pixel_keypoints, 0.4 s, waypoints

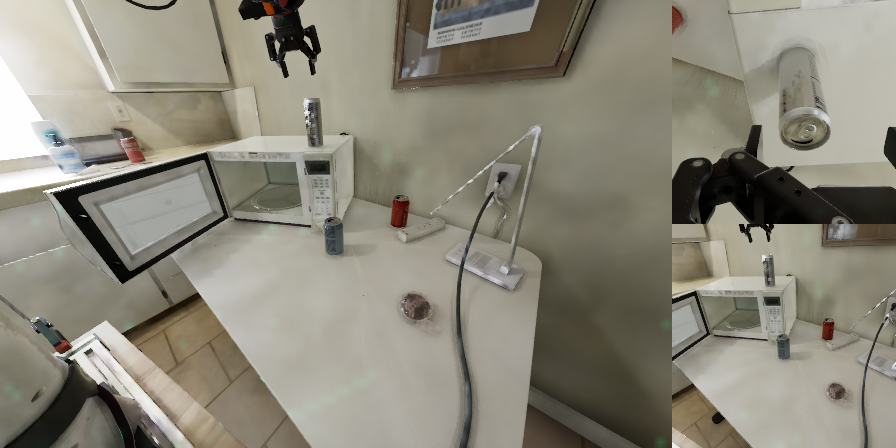R -107 -440 636, 16 65 75, -94 -14 32, 88. Camera 456, -5 -86 -50

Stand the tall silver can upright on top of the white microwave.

done
